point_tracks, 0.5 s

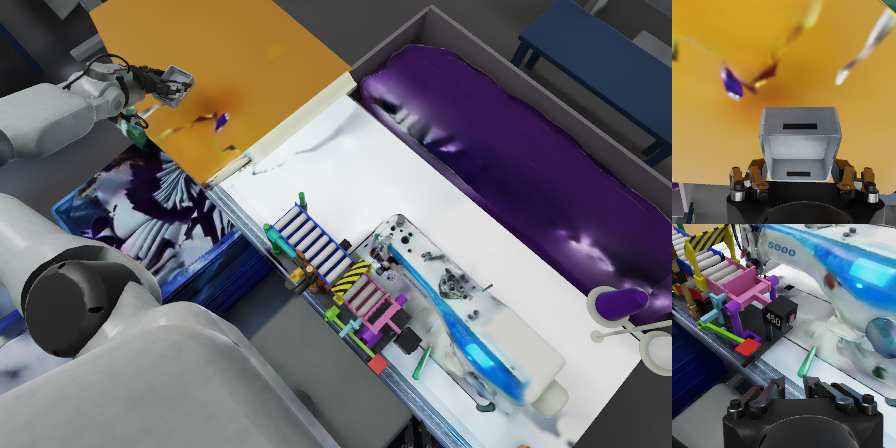R 160 400 879, 5 -47 88, 100 6 -3, 23. L -410 -375 1144, 27 -36 89, -88 -46 9, 68. Camera 1086, 0 -34 -94
0: (423.4, 484.3, 0.773)
1: (405.4, 423.7, 0.879)
2: (426.8, 425.3, 0.878)
10: (147.8, 83.0, 1.037)
11: (163.7, 72.3, 1.148)
12: (192.6, 86.9, 1.140)

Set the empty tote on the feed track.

0: (423.5, 484.4, 0.773)
1: (405.2, 423.9, 0.879)
2: (427.1, 425.5, 0.878)
10: (156.2, 90.3, 0.945)
11: (193.7, 86.6, 1.051)
12: (204.2, 101.3, 1.043)
